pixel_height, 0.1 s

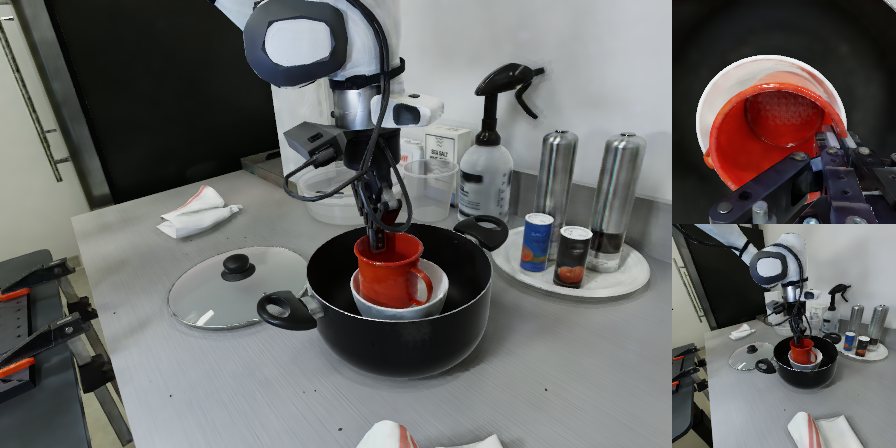R 32 273 498, 0 100 -3, -31 3 95, 4. Camera 390, -4 43 90, 100 10 0

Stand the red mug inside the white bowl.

R382250102500500498496
